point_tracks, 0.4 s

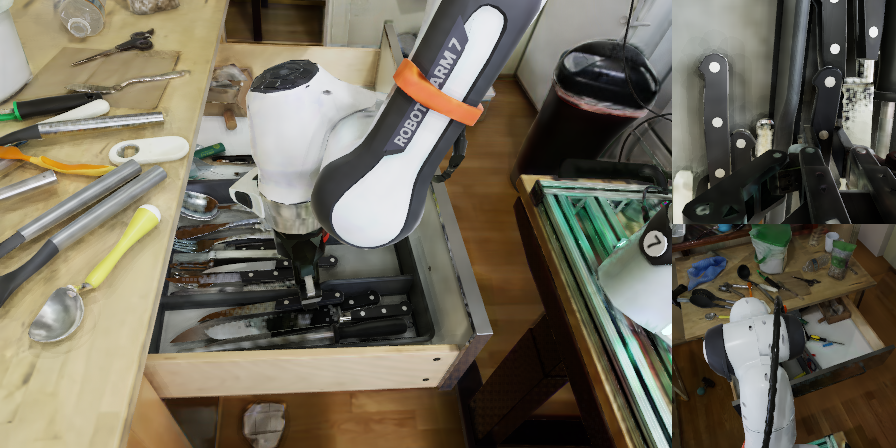R -41 108 655, 3 73 68, 20 66 -72, 17. Camera 630, 6 -66 -75
0: (302.3, 239.4, 0.573)
1: (306.7, 286.6, 0.668)
2: (310.5, 306.1, 0.641)

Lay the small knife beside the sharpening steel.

0: (296.9, 238.1, 0.575)
1: (301.8, 288.9, 0.665)
2: (303.5, 299.5, 0.651)
